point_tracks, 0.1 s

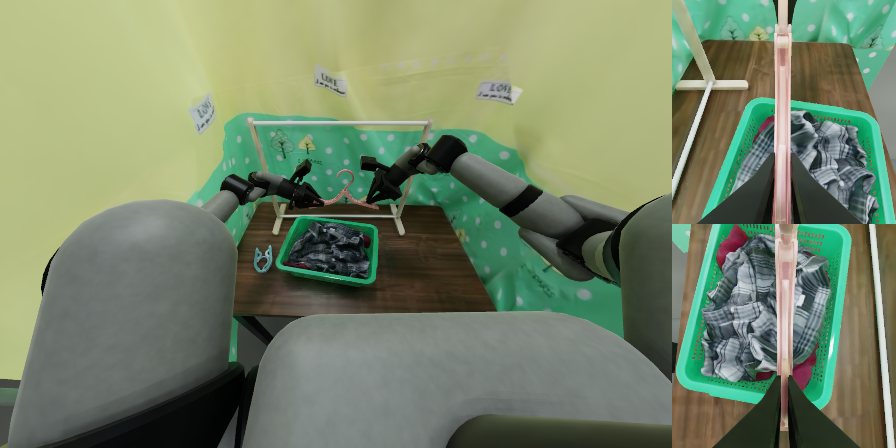R 107 -75 593, -58 57 59, 1 -71 70, 4. L -49 -69 603, 89 33 31, -2 71 -70, 10. Base. Camera 677, 0 -69 -72
0: (399.3, 172.4, 0.522)
1: (370.2, 202.5, 0.584)
2: (369.4, 197.8, 0.601)
10: (284.1, 188.1, 0.566)
11: (320.4, 205.5, 0.592)
12: (321.1, 199.6, 0.613)
base: (0.000, 0.000, 0.000)

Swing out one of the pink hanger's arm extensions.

0: (399.5, 172.1, 0.521)
1: (370.3, 202.0, 0.585)
2: (369.5, 197.8, 0.599)
10: (284.1, 188.1, 0.566)
11: (320.5, 204.5, 0.596)
12: (320.9, 200.5, 0.610)
base: (0.000, 0.000, -0.001)
